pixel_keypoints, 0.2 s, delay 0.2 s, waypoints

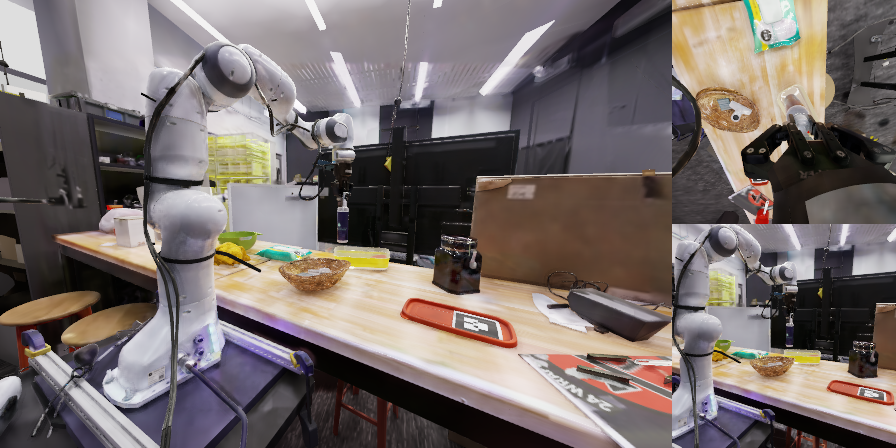R 27 -86 926, -1 99 13, 59 -10 80, 27. Camera 306, 1 -99 -13

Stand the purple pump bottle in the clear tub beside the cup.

R509429490507473502511472479
